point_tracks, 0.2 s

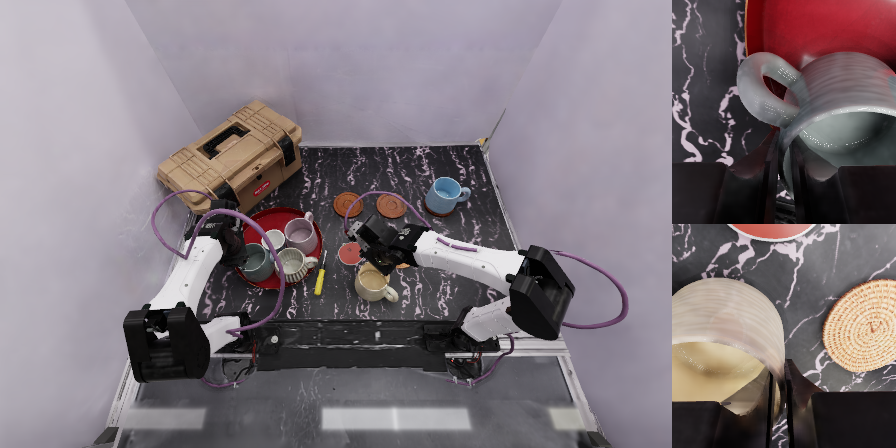R 134 127 834, -17 23 96, 65 -70 28, 7. L -295 114 848, -15 22 96, 96 -19 20, 6. Camera 852, -3 -51 -86
0: (396.1, 262.7, 0.719)
1: (378.1, 270.0, 0.830)
2: (383.7, 263.2, 0.838)
10: (230.2, 257.3, 0.733)
11: (243.1, 260.6, 0.851)
12: (234.1, 262.5, 0.846)

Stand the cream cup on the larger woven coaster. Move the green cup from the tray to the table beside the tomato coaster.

0: (396.4, 261.6, 0.713)
1: (379.1, 268.5, 0.825)
2: (383.2, 263.5, 0.831)
10: (225.8, 252.5, 0.705)
11: (238.5, 257.2, 0.822)
12: (231.5, 258.7, 0.818)
